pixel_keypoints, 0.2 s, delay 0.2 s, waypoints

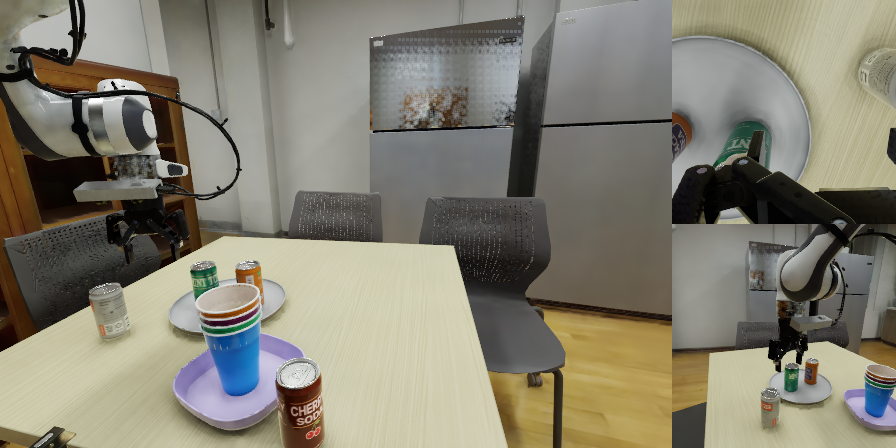R -379 79 684, 5 97 24, -100 6 -5, 87. Camera 384, -4 -97 -26

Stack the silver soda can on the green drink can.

R253481443296566453239573445
